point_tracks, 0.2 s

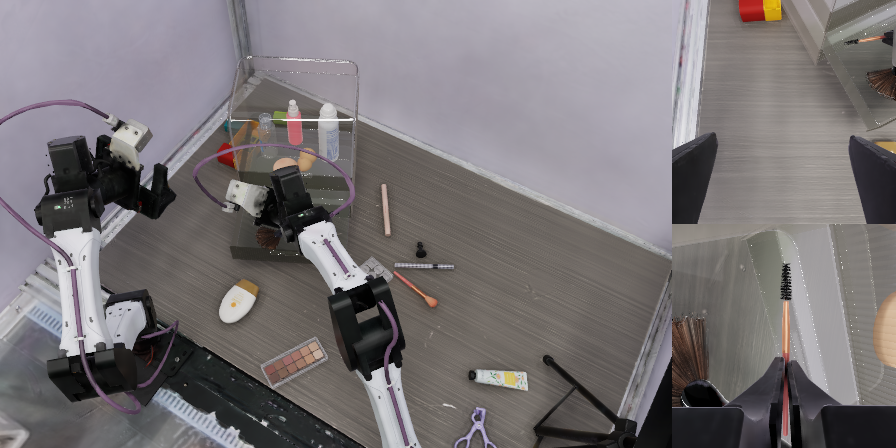R -121 -35 1354, -46 -18 87, 29 -96 -4, 4. L -342 -75 1170, 44 -36 82, 86 44 -27, 89. Camera 1215, 0 -54 -84
0: (302.8, 216.9, 1.250)
1: (277.8, 212.9, 1.354)
2: (281.0, 202.4, 1.353)
10: (103.1, 204.7, 1.071)
11: (174.5, 195.8, 1.156)
12: (128.7, 171.0, 1.185)

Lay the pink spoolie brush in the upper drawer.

0: (301.0, 221.4, 1.259)
1: (276.1, 216.9, 1.363)
2: (278.5, 207.9, 1.363)
10: (103.0, 204.7, 1.072)
11: (174.4, 195.8, 1.156)
12: (128.8, 171.0, 1.185)
